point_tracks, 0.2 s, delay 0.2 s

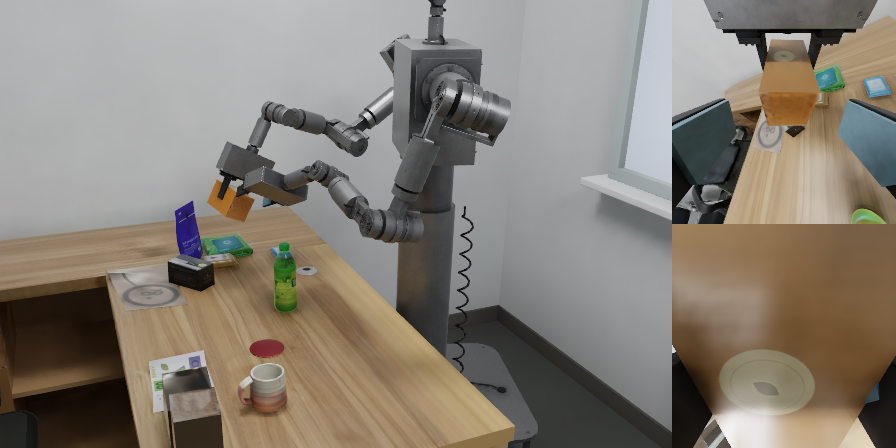R -308 -76 2045, -41 91 7, 75 29 60, 57. L -231 -78 1944, -66 20 72, 75 30 60, 81. Base. Camera 908, 0 -94 -34
0: (247.6, 160.8, 2.037)
1: (220.1, 194.0, 2.022)
2: (242.2, 202.3, 2.068)
10: (279.1, 186.0, 1.857)
11: (267.9, 201.9, 1.974)
12: (238.4, 190.3, 1.914)
base: (0.000, 0.000, 0.000)

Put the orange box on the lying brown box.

0: (247.6, 160.8, 2.037)
1: (221.0, 194.3, 2.024)
2: (241.2, 201.9, 2.066)
10: (279.1, 185.9, 1.857)
11: (268.0, 201.8, 1.975)
12: (238.3, 190.3, 1.914)
base: (-0.008, 0.014, 0.041)
